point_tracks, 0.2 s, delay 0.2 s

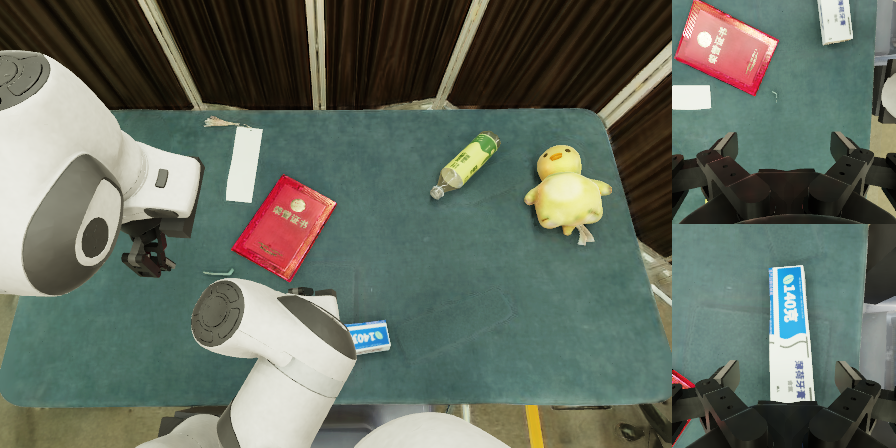R -35 198 706, 27 33 91, 8 93 -36, 85. L -238 16 579, -1 36 93, -6 93 -36, 85. Camera 864, 1 -36 -93
0: (291.5, 329.0, 0.597)
1: (314.8, 305.2, 0.725)
2: (318.5, 365.6, 0.687)
10: (135.9, 201.3, 0.467)
11: (166.2, 269.5, 0.560)
12: (181.3, 202.2, 0.598)

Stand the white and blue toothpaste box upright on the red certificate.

0: (269.9, 336.8, 0.619)
1: (297.7, 311.8, 0.746)
2: (301.8, 370.6, 0.708)
